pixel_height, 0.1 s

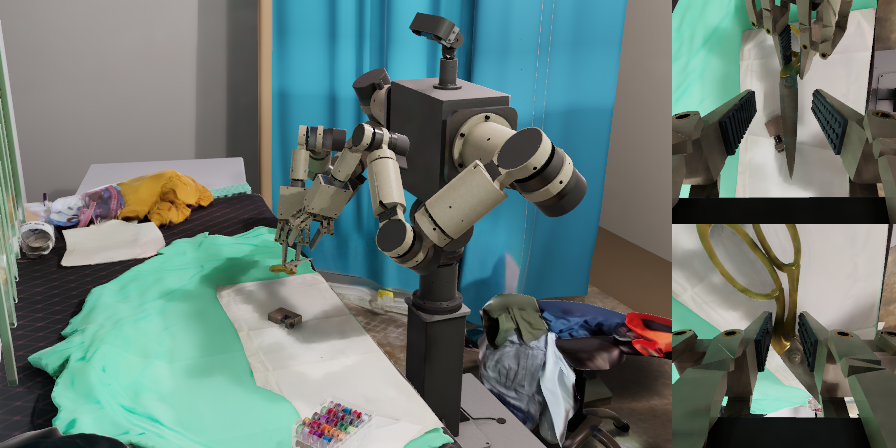R -112 740 1759, -9 91 -40, 99 4 -12, 22. L -81 670 1709, -44 88 20, 86 35 37, 48. Camera 842, 0 34 94, 100 0 0

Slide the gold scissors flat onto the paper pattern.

R291261103500500500478 L301248156501500501501
